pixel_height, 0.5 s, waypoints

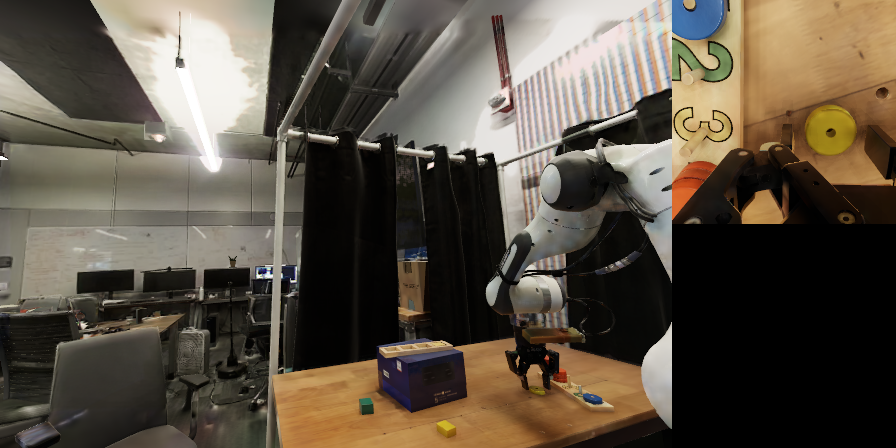R 559 376 841, 0 100 -1, -100 0 6, 53. Camera 392, 1 -14 99, 100 4 0

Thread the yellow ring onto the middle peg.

R537389011501500500499
